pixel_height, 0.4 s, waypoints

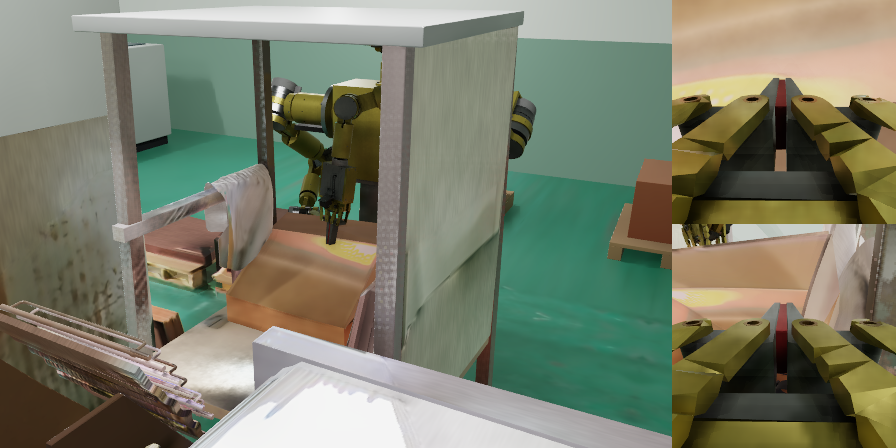R -117 692 1838, -14 -20 -97, -99 0 14, 0. L -13 642 1645, -11 99 -9, -72 -2 69, 0. Camera 863, 0 34 94, 100 0 0

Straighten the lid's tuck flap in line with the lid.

R294229168499500500500 L331239221
